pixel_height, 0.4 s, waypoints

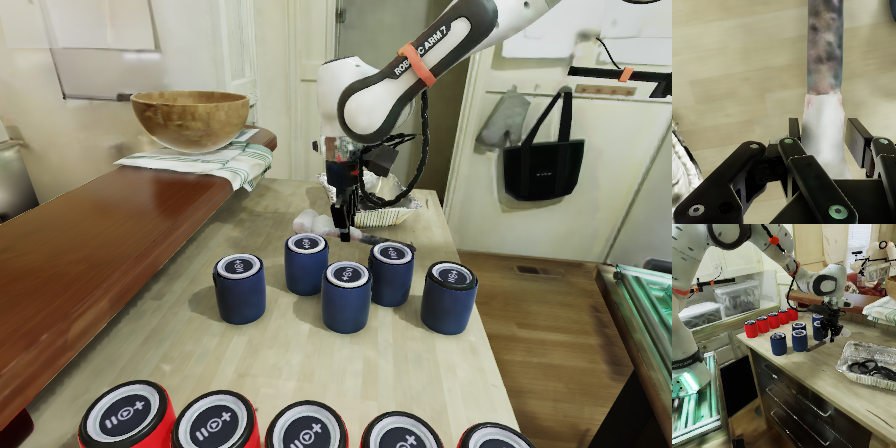R 41 375 700, 11 99 -4, -28 0 -96, 36. Camera 440, 2 45 89, 100 -4 0

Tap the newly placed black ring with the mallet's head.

R345246029501499502464
